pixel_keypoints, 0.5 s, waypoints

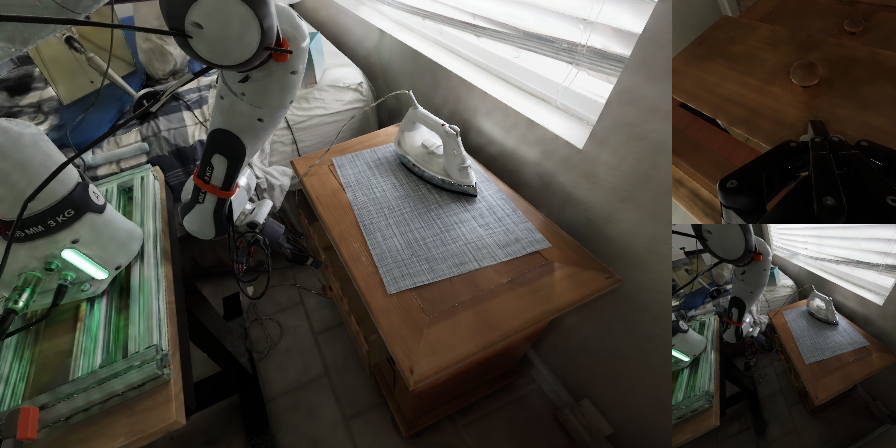R -50 98 821, 81 52 27, -14 -27 95, 0. Camera 815, -12 -67 -74

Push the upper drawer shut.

R454526528498554524497550515
